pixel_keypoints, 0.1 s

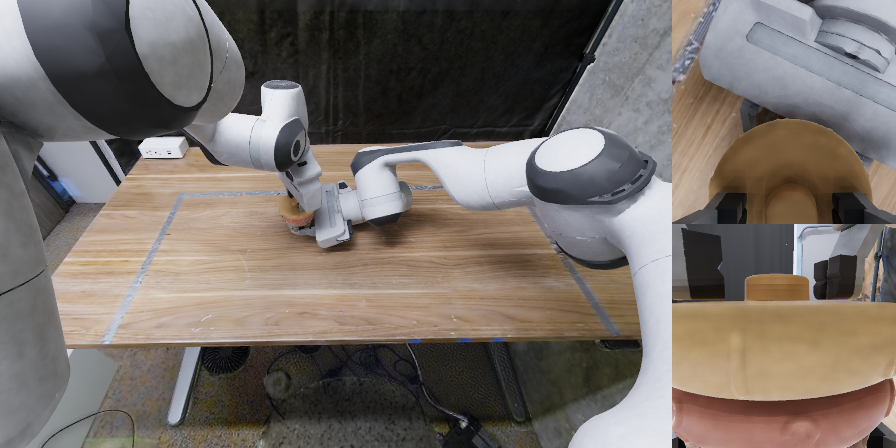R -90 -11 842, -97 23 9, -11 -71 69, 66. L -99 -62 788, 1 69 72, 53 61 -59, 44. Camera 629, -1 -69 -72

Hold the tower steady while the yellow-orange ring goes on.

R510478500467509503466479497 L455400493466470496455452491
